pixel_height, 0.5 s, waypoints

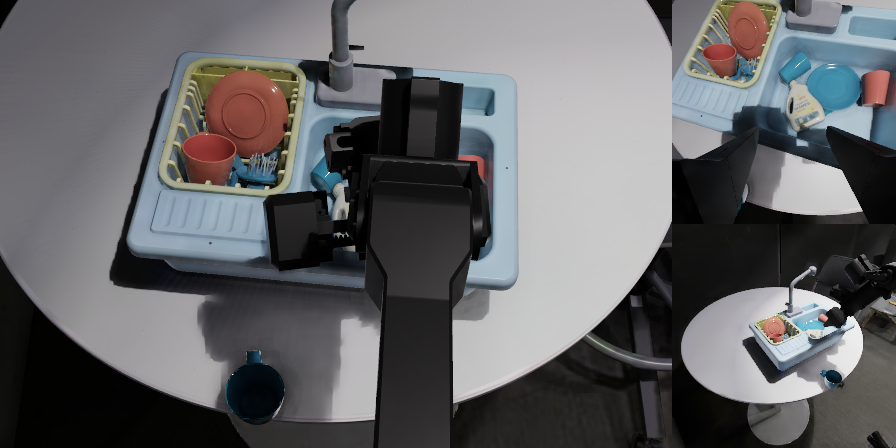R 14 635 374, -20 83 52, 98 12 19, 63. Camera 799, -1 86 50, 100 1 0

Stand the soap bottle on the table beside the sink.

R359205134499494502501
